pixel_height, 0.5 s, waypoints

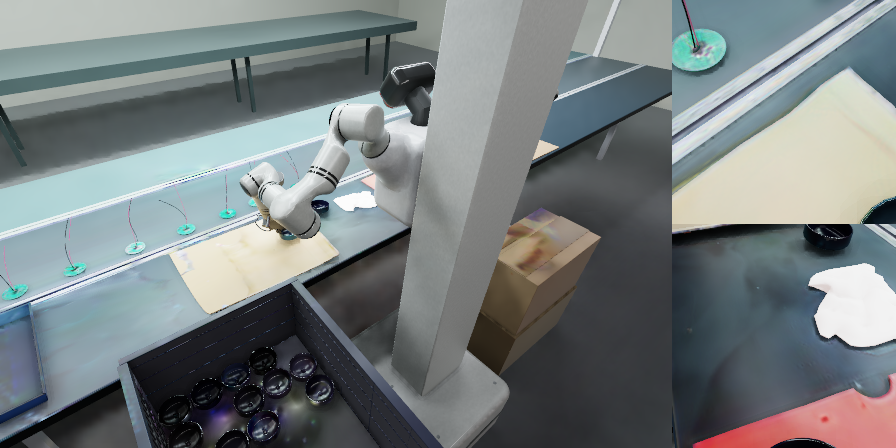R 310 754 1199, -64 75 -18, -28 0 96, 3. L -187 757 968, 3 87 50, 100 0 -7, 4. Camera 790, 0 60 80, 100 0 0

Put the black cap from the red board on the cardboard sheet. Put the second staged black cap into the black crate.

R420178093500500500497 L277215090500500500496
